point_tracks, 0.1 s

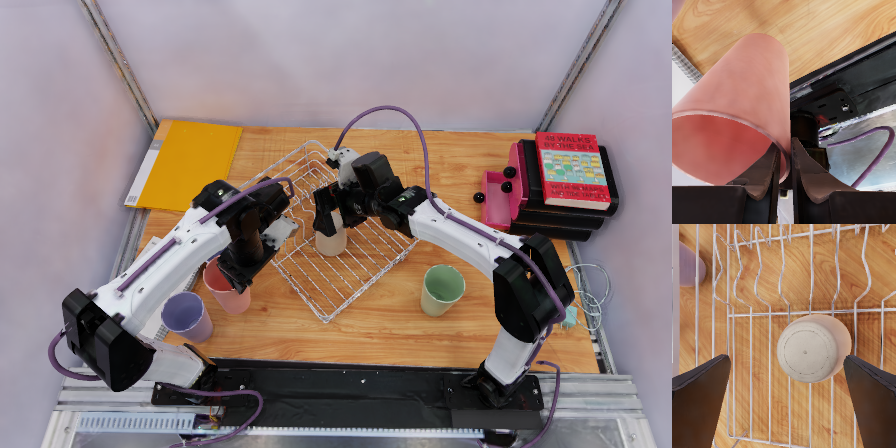R -8 -18 950, -65 -5 76, 71 -40 58, 85. L -184 120 834, -4 49 87, 79 55 -28, 5. Camera 974, -1 -52 -86
0: (370.7, 218.2, 0.859)
1: (314.9, 225.7, 0.920)
2: (348.5, 207.1, 0.981)
10: (230.5, 259.8, 0.729)
11: (246.3, 289.4, 0.830)
12: (236.9, 281.7, 0.837)

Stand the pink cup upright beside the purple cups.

0: (371.5, 219.6, 0.848)
1: (319.2, 227.0, 0.922)
2: (354.4, 203.7, 0.970)
10: (237.2, 264.5, 0.760)
11: (248.7, 290.5, 0.863)
12: (241.2, 284.6, 0.867)
